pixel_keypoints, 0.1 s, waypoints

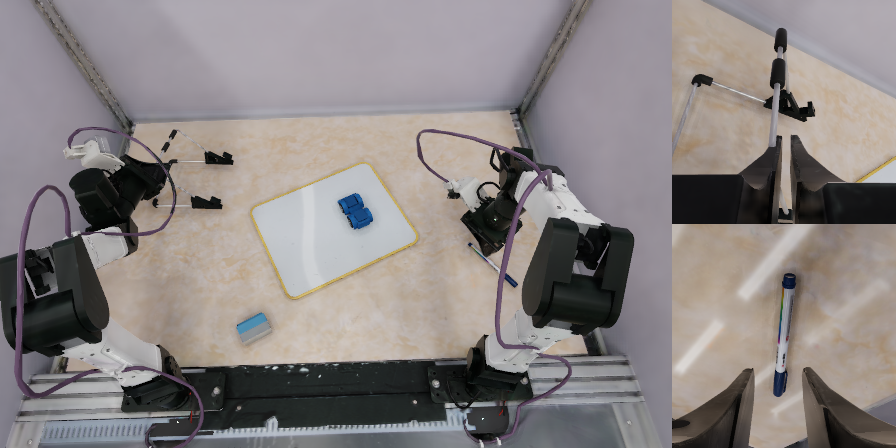R 345 47 896, -10 39 91, 73 -59 34, 36. L -395 -129 904, 11 -77 63, 81 -30 -51, 4. Camera 874, -2 -50 -87

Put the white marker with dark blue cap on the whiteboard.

R671511546640549543654531539 L307475501331413502327417498
